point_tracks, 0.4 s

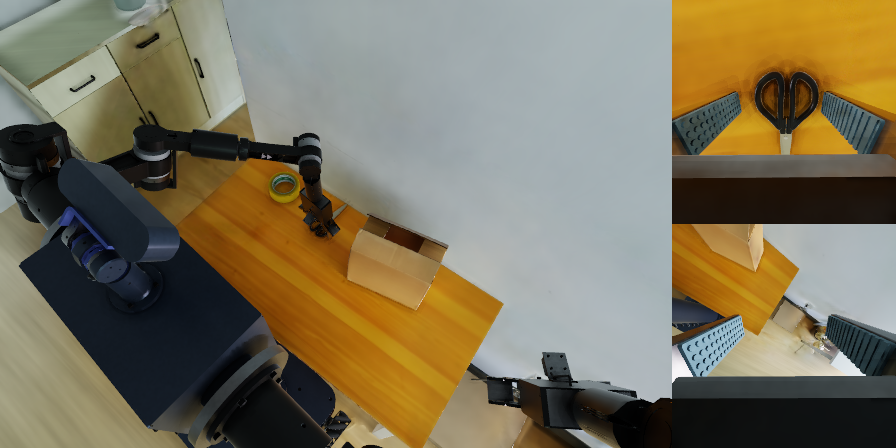R 301 248 608, 18 27 95, 98 -3 -18, 84. L -50 11 1326, 5 44 90, -72 -61 33, 84. Camera 1171, 1 -50 -87
0: (561.2, 397.8, 0.494)
1: (497.2, 385.0, 0.617)
2: (570.7, 388.2, 0.598)
10: (317.7, 210.5, 1.218)
11: (309.9, 218.0, 1.344)
12: (332.1, 237.2, 1.309)

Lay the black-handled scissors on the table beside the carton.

0: (561.1, 397.7, 0.494)
1: (497.1, 384.9, 0.617)
2: (570.6, 388.1, 0.598)
10: (317.6, 210.3, 1.223)
11: (310.9, 218.6, 1.346)
12: (330.8, 235.9, 1.315)
